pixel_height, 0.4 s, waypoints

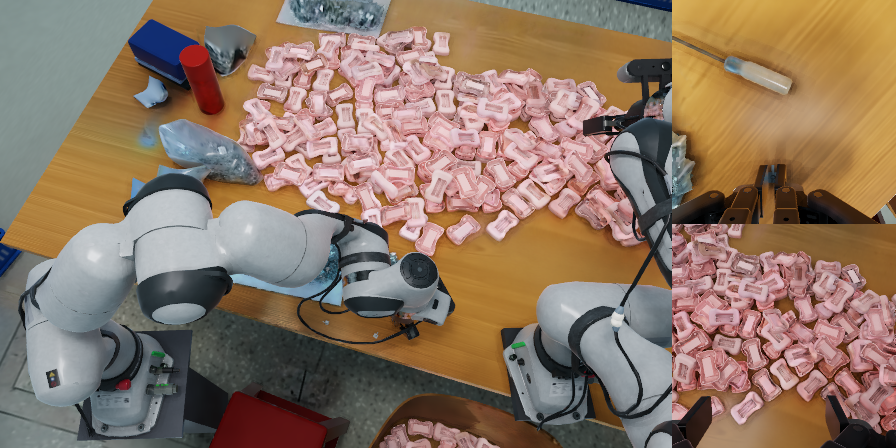R 527 817 589, -2 88 47, 100 0 4, 90. L 146 1212 319, 0 100 0, 41 0 -91, 11. Camera 1225, 0 90 43, 100 0 0

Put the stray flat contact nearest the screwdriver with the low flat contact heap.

L388318040500505501489
